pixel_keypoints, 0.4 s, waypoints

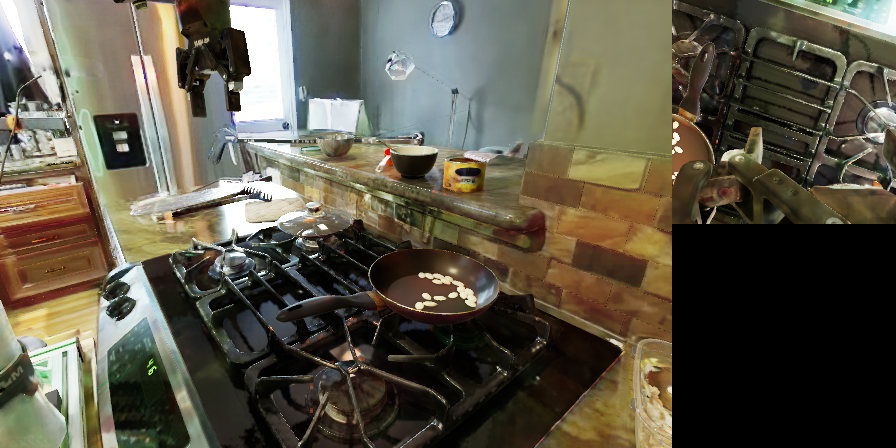R -180 -163 540, 5 98 21, -78 -9 62, 88. Camera 395, -2 -93 -37

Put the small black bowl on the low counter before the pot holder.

R451202711491293718443316678
